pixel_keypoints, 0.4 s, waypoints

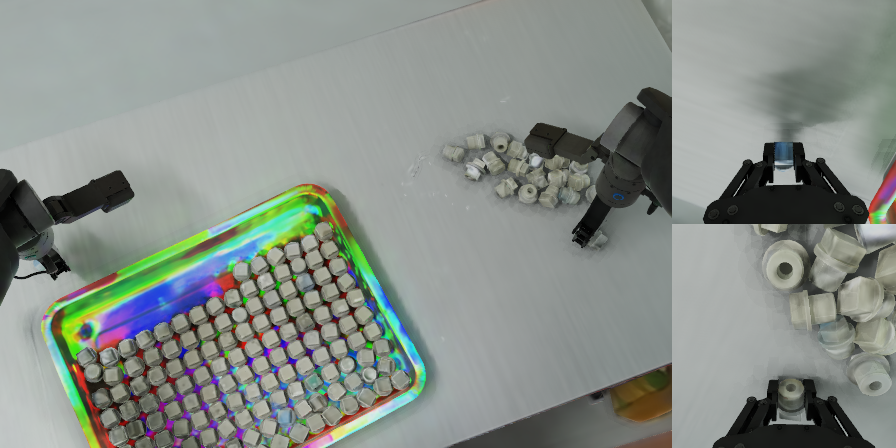R 366 12 1219, 2 43 90, 64 -70 32, 23. L -400 42 1182, -15 18 97, 55 83 -7, 17. Camera 1162, 0 -35 -94

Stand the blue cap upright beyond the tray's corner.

R772456500745520503753506497 L178549488218552493209536491
